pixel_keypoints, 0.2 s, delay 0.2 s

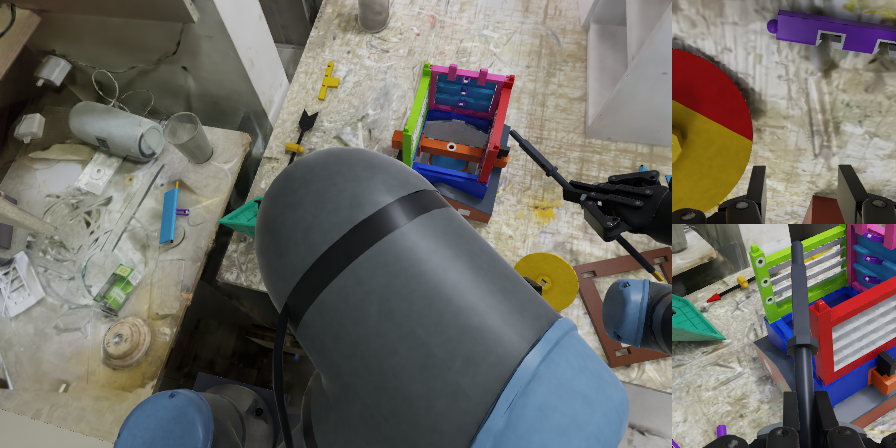R 348 -47 641, -57 -29 77, 73 -60 32, 10. L 293 96 806, 32 -14 94, -95 -8 31, 39. Camera 885, -13 -40 -91

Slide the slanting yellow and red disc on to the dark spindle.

R831486500733458503741446497 L667618493653577491688594485
